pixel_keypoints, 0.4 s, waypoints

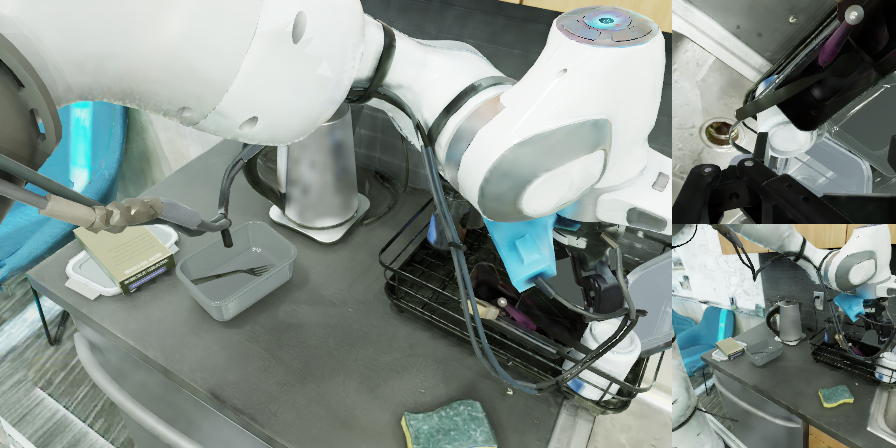R 284 75 633, 25 64 72, -12 -72 68, 87. Camera 695, 0 -75 -66

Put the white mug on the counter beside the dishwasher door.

R811540545819696523768590534
